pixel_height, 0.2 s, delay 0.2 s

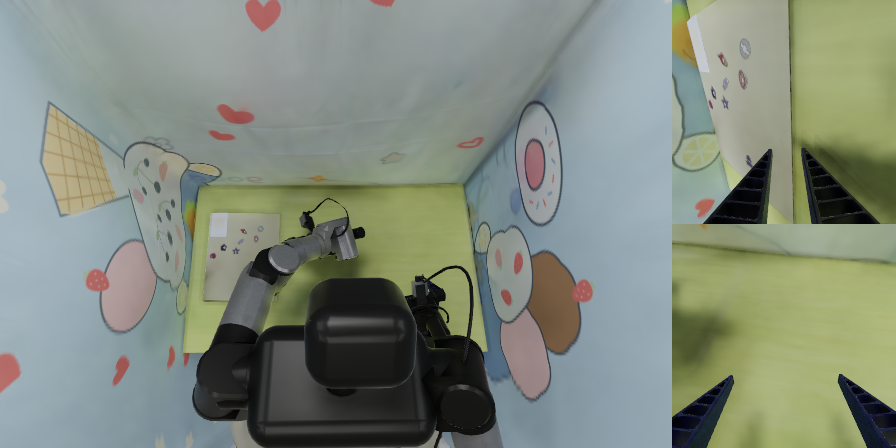R 225 1122 217, -14 58 80, 98 -2 19, 103. L -185 1194 335, -71 70 8, 70 71 2, 31. Camera 1230, 0 94 35, 100 1 0

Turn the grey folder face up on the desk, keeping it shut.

L286248098501500500531
